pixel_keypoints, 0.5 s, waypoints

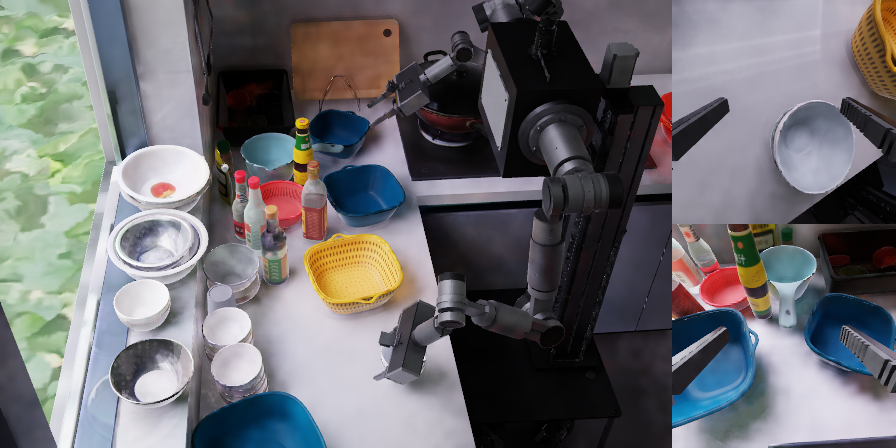R 106 -314 2374, -79 48 39, -3 -65 76, 92. L 105 295 1844, -37 36 85, 27 -84 48, 92. Base. Camera 1569, 0 -75 -67

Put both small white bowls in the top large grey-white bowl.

R571302500 L588711528567692525548753524 B500500500
